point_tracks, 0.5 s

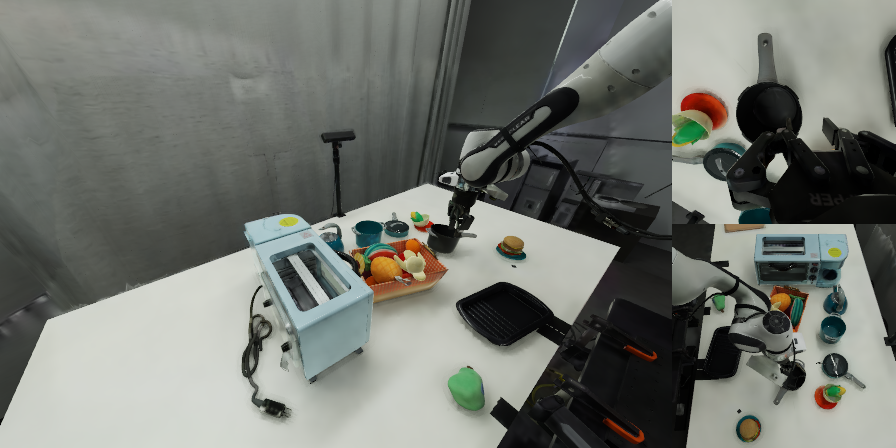R 434 24 844, 2 86 51, -2 51 -86, 49. Camera 587, -2 -86 -51
0: (463.3, 200.6, 0.783)
1: (450.7, 225.6, 0.874)
2: (458.7, 235.7, 0.814)

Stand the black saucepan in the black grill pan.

0: (458.4, 210.5, 0.812)
1: (446.6, 233.5, 0.904)
2: (454.3, 243.9, 0.845)
